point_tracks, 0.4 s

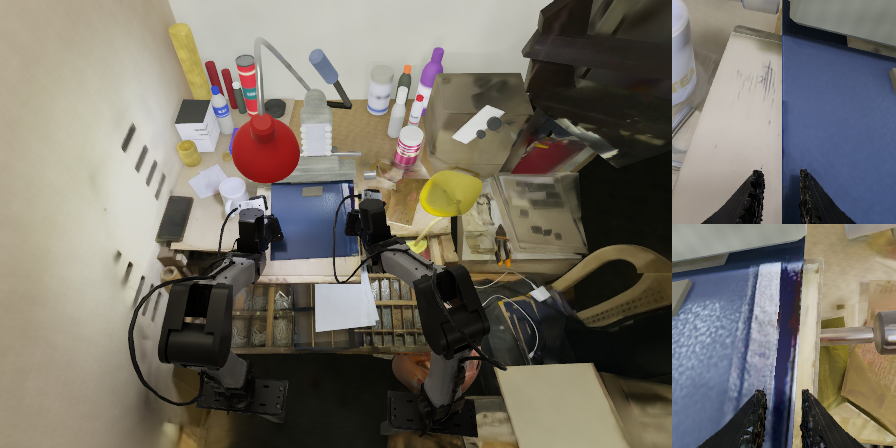R 58 -31 1016, -23 -41 88, 96 5 27, 20. L -192 -15 1001, 4 -45 89, 97 -18 -14, 21. Camera 854, 2 -54 -84
0: (368.8, 230.8, 0.910)
1: (349.4, 212.8, 1.010)
2: (362.4, 213.6, 1.021)
10: (258.7, 239.2, 0.893)
11: (275.6, 217.6, 0.998)
12: (262.1, 220.1, 1.003)

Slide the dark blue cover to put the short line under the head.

0: (368.1, 236.0, 0.931)
1: (349.5, 220.0, 1.035)
2: (362.2, 220.8, 1.045)
10: (259.9, 243.9, 0.912)
11: (276.7, 225.0, 1.020)
12: (263.6, 227.4, 1.025)
